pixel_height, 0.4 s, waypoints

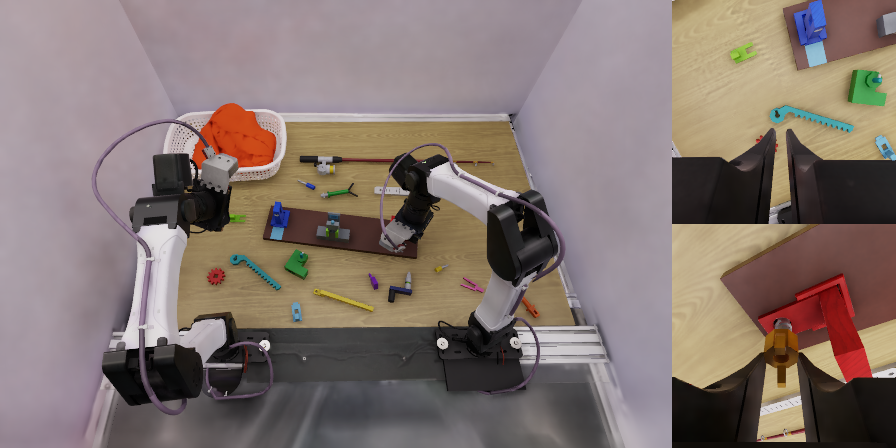R 209 872 483, -7 99 -11, -83 1 56, 26. L -250 727 429, 25 77 59, 92 0 -38, 10. Camera 938, 0 87 49, 100 -1 0

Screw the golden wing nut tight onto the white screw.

R411228058501500500474 L225216211500500500501
